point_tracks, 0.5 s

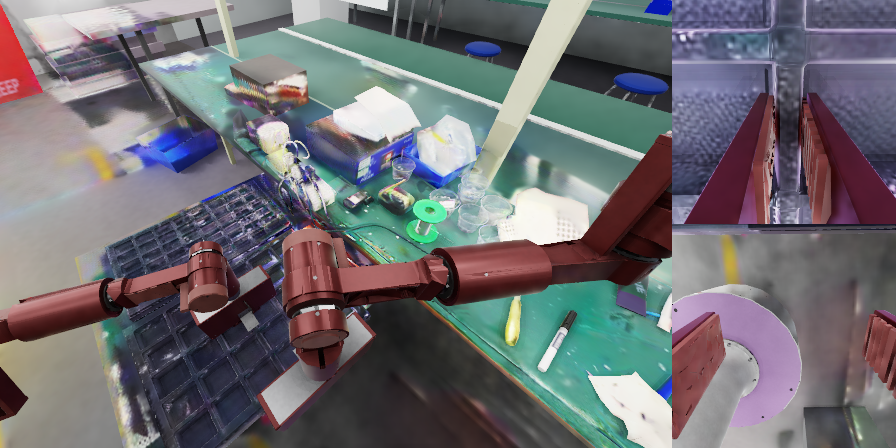R -25 275 468, -3 62 79, 76 -49 42, 64. L -215 245 677, 1 65 76, -76 49 -42, 10. Base. Camera 544, -1 -65 -76
0: (320.9, 368.9, 0.374)
1: (301.9, 400.9, 0.451)
2: (339.8, 365.2, 0.486)
10: (236.6, 300.7, 0.586)
11: (244.9, 325.7, 0.670)
12: (255.7, 317.9, 0.683)
base: (0.000, 0.000, 0.000)

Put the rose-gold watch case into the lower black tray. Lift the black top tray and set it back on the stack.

0: (320.9, 368.9, 0.374)
1: (301.7, 401.2, 0.450)
2: (340.0, 365.0, 0.486)
10: (237.7, 301.1, 0.591)
11: (242.6, 328.2, 0.671)
12: (259.5, 315.9, 0.691)
